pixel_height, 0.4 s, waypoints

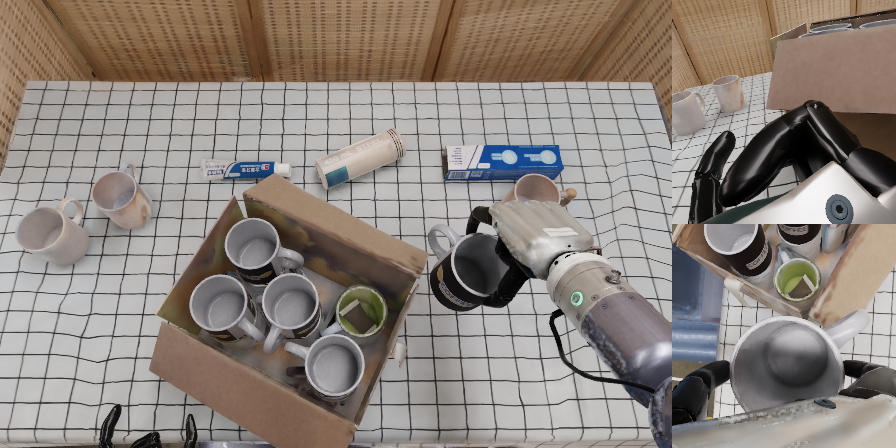R 184 562 167, -36 92 -16, -7 14 99, 81, tips -4 80 134, -11 147 143, -22 76 95, -35 84 77, -53 81 72. L -253 730 -5, 10 18 98, 98 16 -13, 90, tips -1 71 136, 9 150 139, 20 79 90, 36 82 80, 49 81 62. Camera 864, 1 93 37, 100 -1 0

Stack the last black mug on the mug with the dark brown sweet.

R391274310500470493455i500500500 L163400125505502500507t500500500i500500500m500500500
